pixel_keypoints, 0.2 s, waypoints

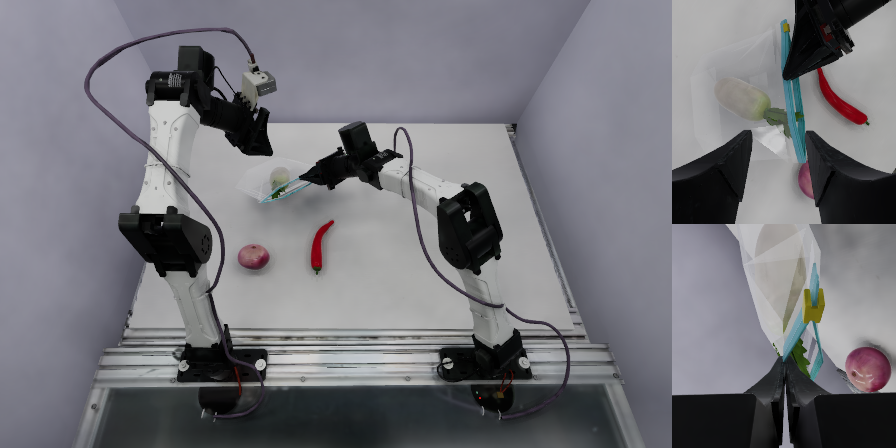R -82 -128 901, -73 -1 68, 31 89 35, 2. L -163 -182 772, 65 4 75, 57 63 -53, 45. Camera 856, 0 -50 -86

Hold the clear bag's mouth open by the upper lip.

R502427508468428508470434505 L380361500436393498421370502
